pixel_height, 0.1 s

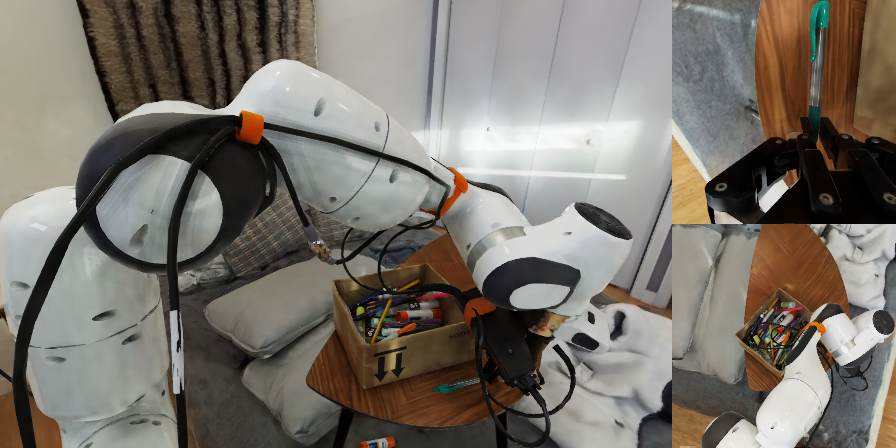R 257 527 450, -15 97 19, -27 -23 93, 10. Camera 566, -1 45 89, 100 3 0

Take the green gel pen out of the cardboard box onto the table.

R492379024503502498491
